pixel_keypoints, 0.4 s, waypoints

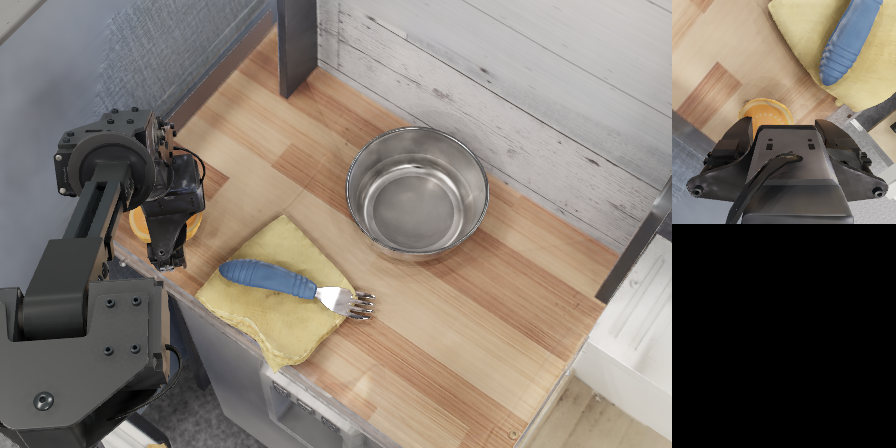R -139 1 875, 0 42 91, 14 90 -41, 51. Camera 839, 0 -41 -91

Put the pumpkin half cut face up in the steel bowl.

R306392499327433501335556499
